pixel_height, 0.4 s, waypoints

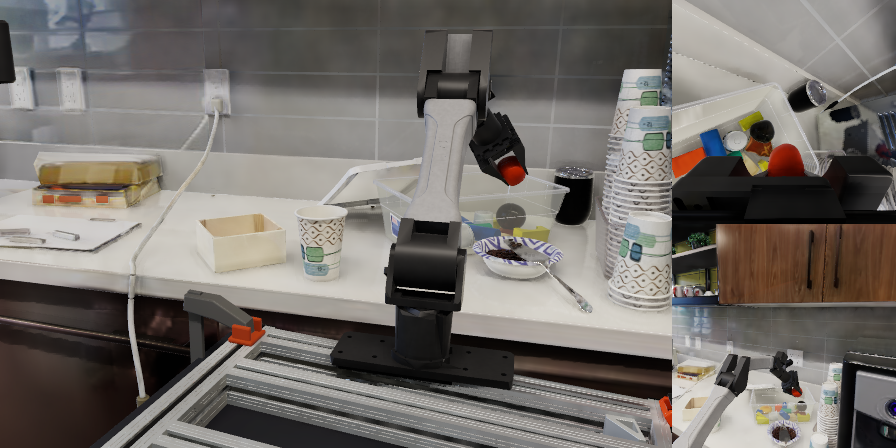R 347 236 1176, 59 66 46, 80 -57 -20, 37. Camera 374, 0 27 96, 100 0 0

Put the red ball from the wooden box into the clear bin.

R521200087495504501497
